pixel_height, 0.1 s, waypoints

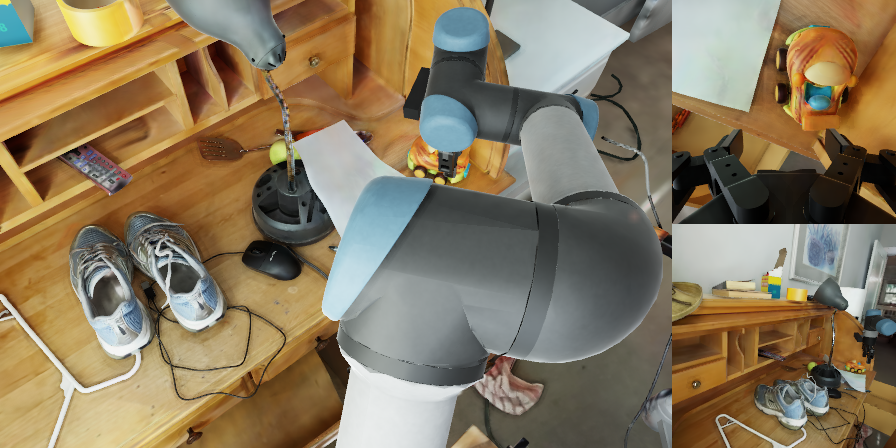R 220 772 668, 16 98 7, 39 -13 91, 74. Camera 1015, 0 83 56, 100 0 0

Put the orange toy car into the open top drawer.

R454128252498480493501
